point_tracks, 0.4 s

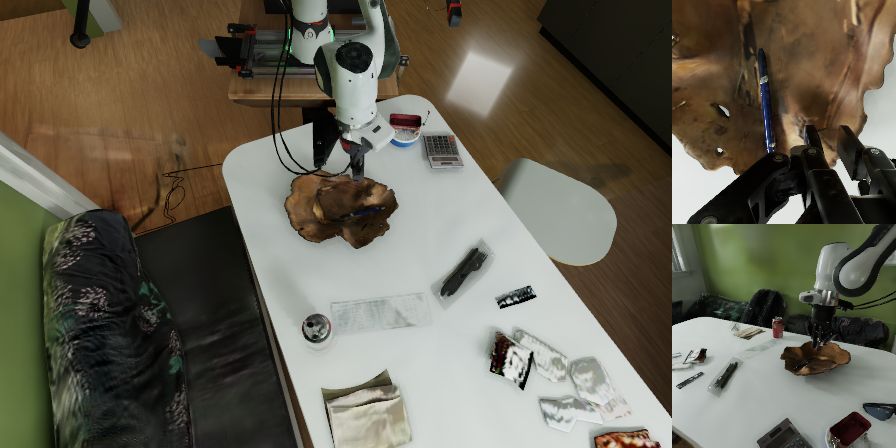R 57 -131 906, 7 51 86, -1 -86 51, 22. Camera 878, 0 -45 -89
0: (356.8, 142.9, 0.803)
1: (357.8, 181.3, 0.895)
2: (357.0, 169.1, 0.916)

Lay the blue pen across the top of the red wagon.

0: (341.2, 182.1, 0.819)
1: (349.8, 212.5, 0.915)
2: (348.2, 199.5, 0.934)
